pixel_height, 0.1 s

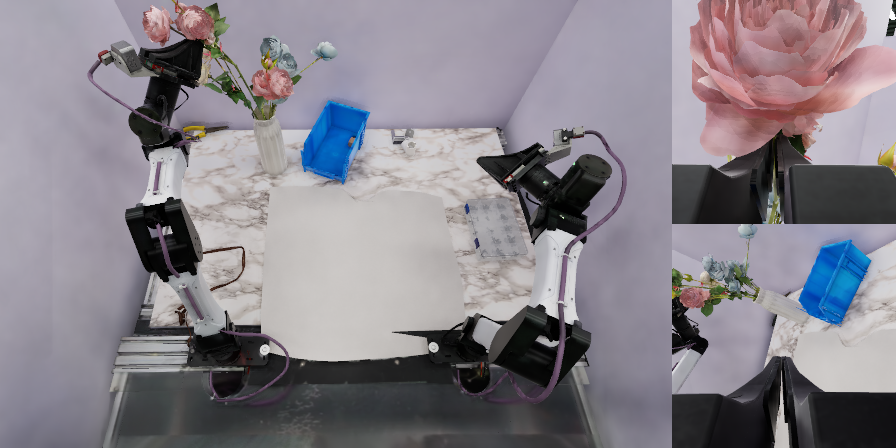R 337 619 510, -53 7 84, 50 83 25, 0. L -280 452 680, 40 -69 60, 72 -16 -67, 0. Camera 970, 1 87 49, 100 -1 0

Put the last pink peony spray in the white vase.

L206053477498498500499
